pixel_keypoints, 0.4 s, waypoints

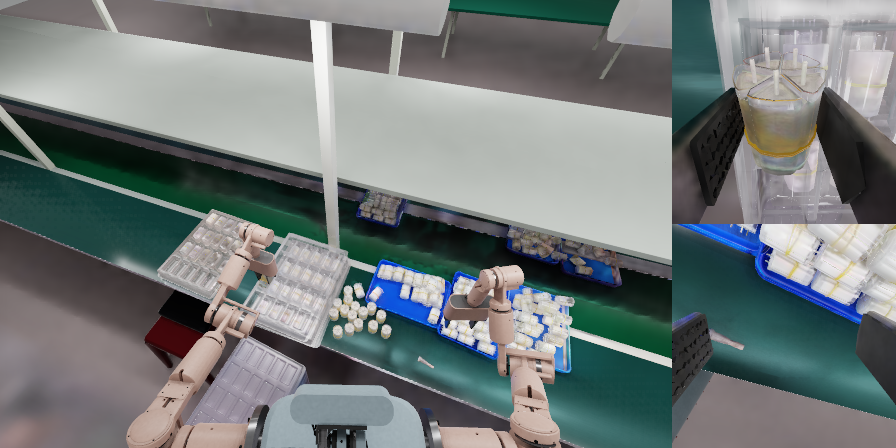R 452 369 1177, 4 64 77, 100 0 -5, 82. L -297 229 1337, 3 63 77, 93 27 -26, 40. Camera 1343, -3 -63 -77

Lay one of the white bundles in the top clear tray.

R631628500 L423560505438587503422579506
